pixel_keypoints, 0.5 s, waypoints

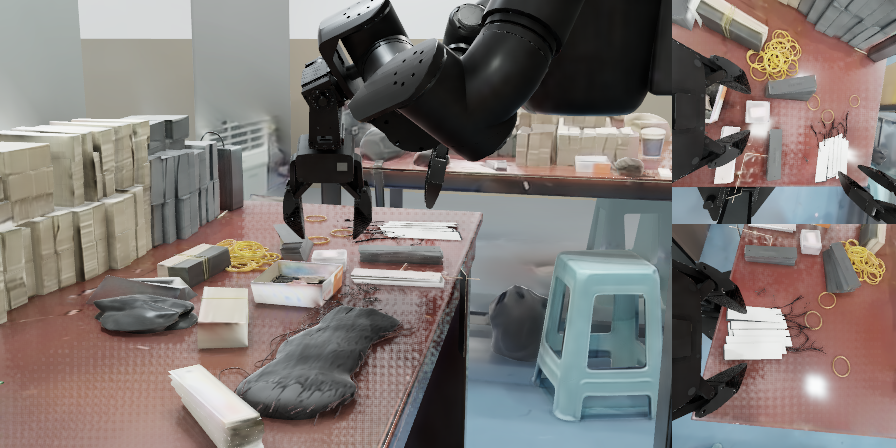R 167 -26 1518, -20 97 11, 8 -9 99, 91. L -11 19 1245, 3 80 60, 100 1 -5, 70. Camera 354, 0 -97 -23

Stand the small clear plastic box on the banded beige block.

R605382500592482502590475498 L492443521522540520467539520
